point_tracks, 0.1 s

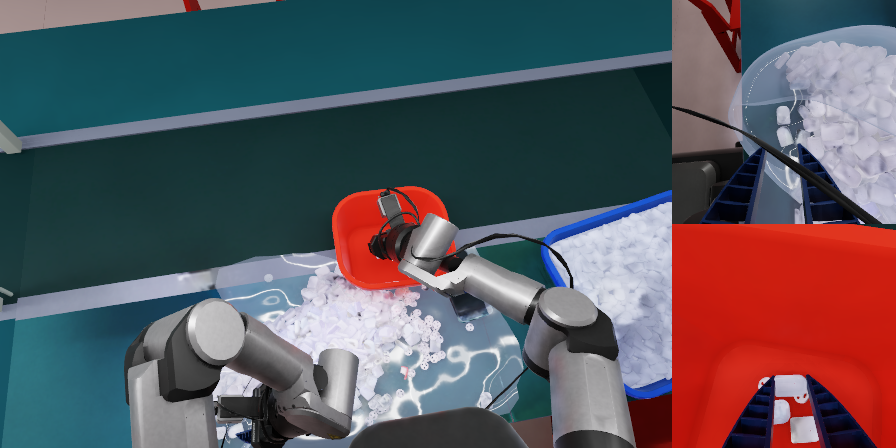R 117 31 1184, -18 -9 98, 94 -30 14, 30. L -175 377 936, -63 42 65, -8 -87 48, 30. Camera 1102, 0 -42 -91
0: (400.5, 243.8, 1.066)
1: (375.4, 240.3, 1.180)
2: (394.9, 233.9, 1.187)
10: (278.4, 413.2, 0.858)
11: (243.3, 409.8, 0.949)
12: (242.9, 438.3, 0.924)

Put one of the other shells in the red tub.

0: (400.6, 243.7, 1.066)
1: (376.2, 240.0, 1.181)
2: (394.1, 234.1, 1.187)
10: (278.4, 413.1, 0.858)
11: (243.2, 409.8, 0.949)
12: (242.8, 438.0, 0.924)
